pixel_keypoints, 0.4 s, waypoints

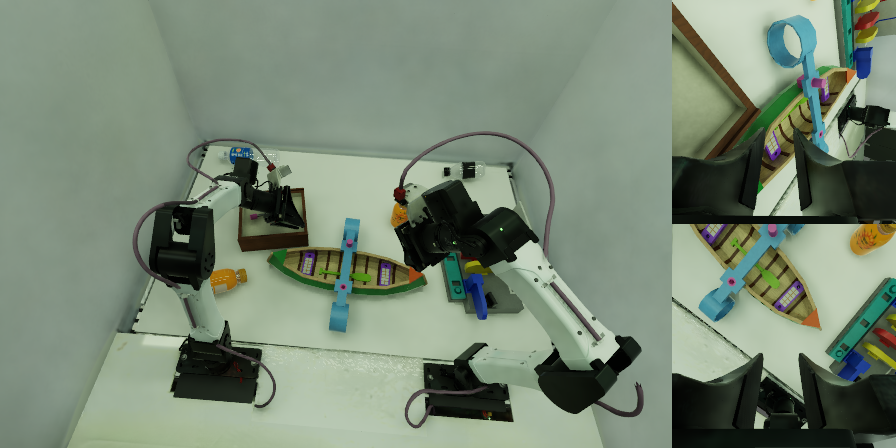R 170 66 769, -35 9 93, 81 -47 35, 37. L -108 -3 995, 80 20 56, 59 -15 -79, 29. Camera 944, 2 -56 -83

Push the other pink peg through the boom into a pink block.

R613545500567556499588535501 L408464472448471513436495487
